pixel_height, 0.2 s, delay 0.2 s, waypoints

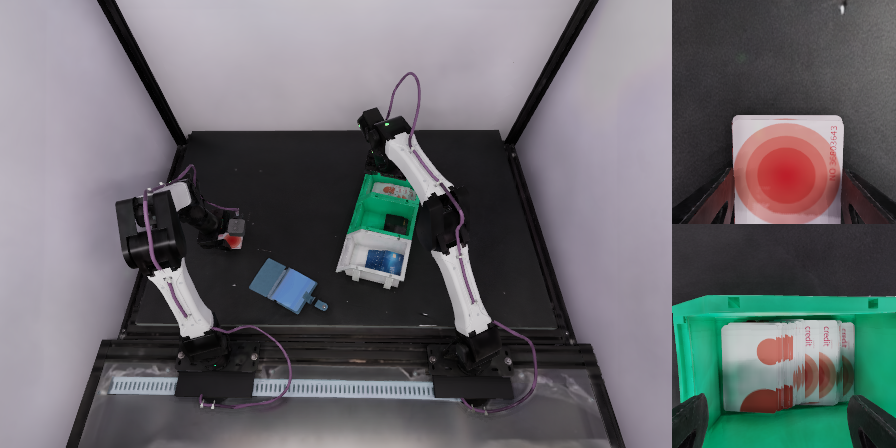R 140 849 679, 20 93 30, 95 -10 -30, 68. L -331 950 521, 34 94 3, -2 4 -100, 53. Camera 965, -1 86 51, 100 2 0

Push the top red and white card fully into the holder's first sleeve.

R389173116501498500501 L230240047500499500494
